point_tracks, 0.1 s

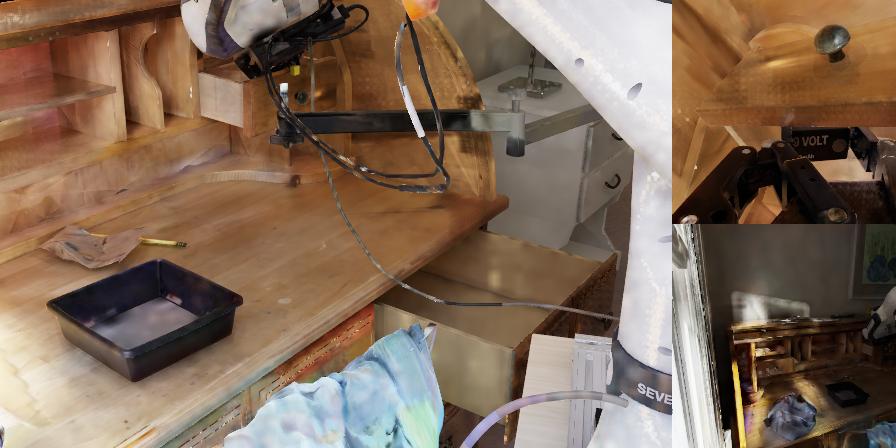R -86 -239 1325, 11 46 88, -84 52 -17, 48. Camera 715, 0 -91 -40
0: (268.3, 22.6, 1.219)
1: (300.1, 62.7, 1.330)
2: (263.6, 83.8, 1.319)

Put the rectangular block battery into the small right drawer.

0: (265.4, 22.5, 1.233)
1: (285.8, 67.7, 1.342)
2: (271.0, 76.3, 1.338)
